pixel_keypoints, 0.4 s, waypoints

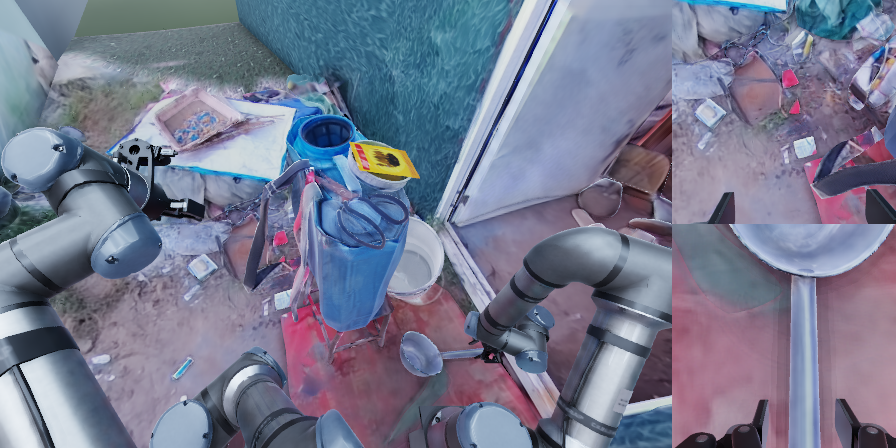R 522 475 1098, -31 63 71, -10 -76 64, 48. L -342 -16 645, 1 20 98, 100 2 -2, 88. Camera 1398, 2 -64 -77

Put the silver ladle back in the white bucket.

R649677541632709536625677541
